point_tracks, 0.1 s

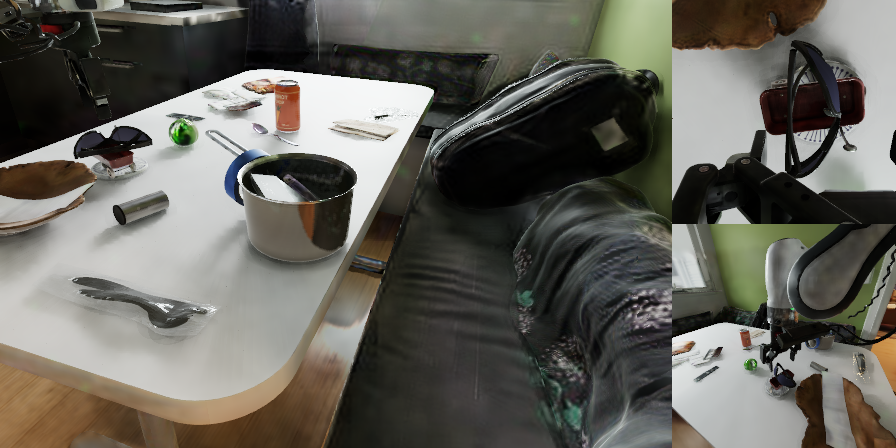R -435 -203 775, 1 84 55, -65 -41 64, 88. Camera 356, 4 -86 -50
0: (75.2, 42.3, 0.709)
1: (106.8, 120.4, 0.740)
2: (89.7, 105.8, 0.809)

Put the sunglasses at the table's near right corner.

0: (76.5, 42.2, 0.711)
1: (108.2, 119.8, 0.741)
2: (91.4, 105.9, 0.811)
